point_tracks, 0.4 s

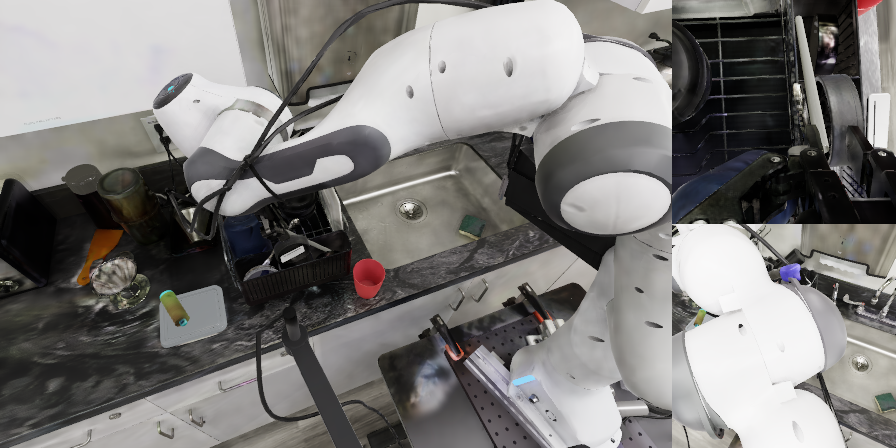R -111 13 731, 31 54 78, 27 74 -62, 23. Camera 810, 0 -63 -78
0: (253.9, 195.1, 0.637)
1: (280.5, 222.8, 0.744)
2: (284.1, 238.4, 0.717)

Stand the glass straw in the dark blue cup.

0: (255.1, 194.0, 0.639)
1: (280.9, 220.2, 0.748)
2: (285.0, 236.2, 0.722)
